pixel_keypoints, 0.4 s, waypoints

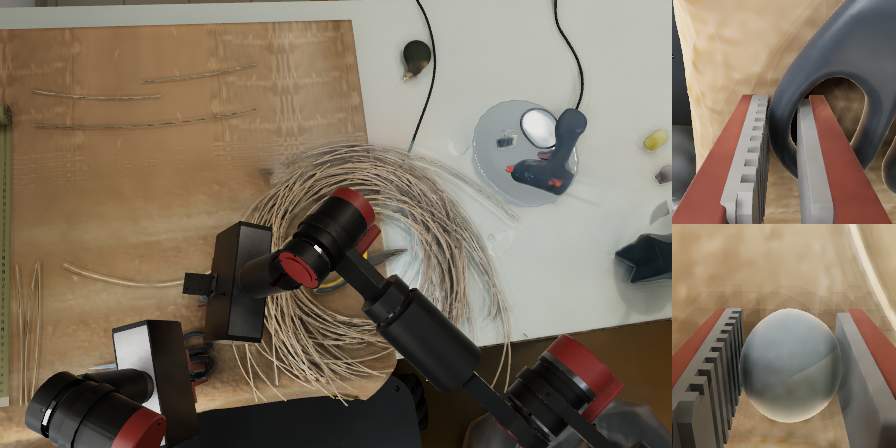R -181 100 751, -51 21 83, 6 -96 28, 25. L -192 209 726, 14 20 97, -24 -94 23, 8. Camera 792, 15 -27 -95

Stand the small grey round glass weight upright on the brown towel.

R404590505372625506376585503 L321738500360715499363737501
